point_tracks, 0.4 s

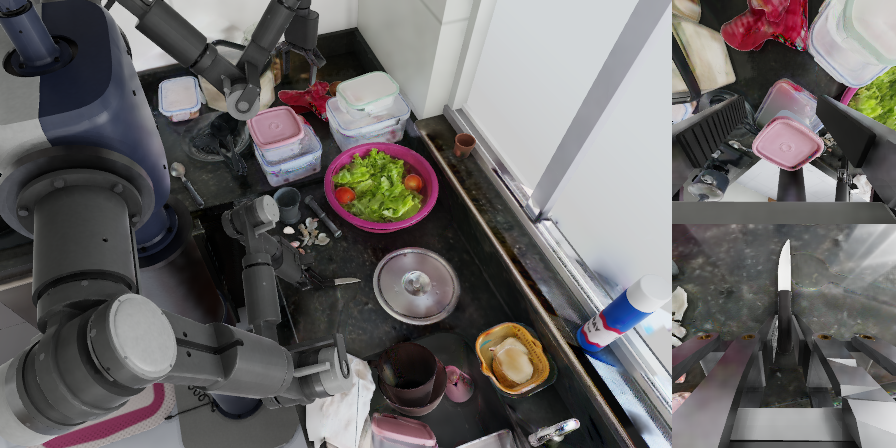R -50 149 1178, 46 45 76, 15 81 -57, 15. L -101 -402 1271, -9 59 80, 86 45 -24, 74. Camera 1068, 0 -58 -82
0: (291.3, 264.3, 1.086)
1: (315.7, 276.1, 1.188)
2: (317.4, 288.4, 1.168)
10: (300.5, 38.2, 1.174)
11: (313.9, 84.3, 1.260)
12: (285.2, 71.7, 1.282)

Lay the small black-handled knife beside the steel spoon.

0: (285.8, 247.7, 1.033)
1: (310.3, 259.8, 1.138)
2: (313.6, 269.2, 1.122)
10: (300.4, 38.1, 1.174)
11: (313.9, 84.3, 1.260)
12: (285.1, 71.6, 1.282)
